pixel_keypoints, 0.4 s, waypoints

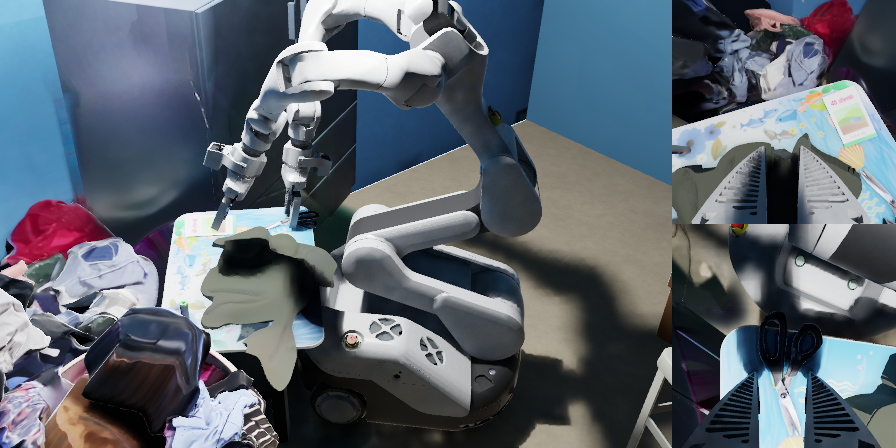R -133 -22 2231, -15 83 53, 24 55 -80, 63. L -301 -11 1971, -41 70 59, 22 -55 81, 42. Base. Camera 1263, 0 -83 -56

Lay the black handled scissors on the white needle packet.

R460437500452480499458500502 L400443500388485498381503502
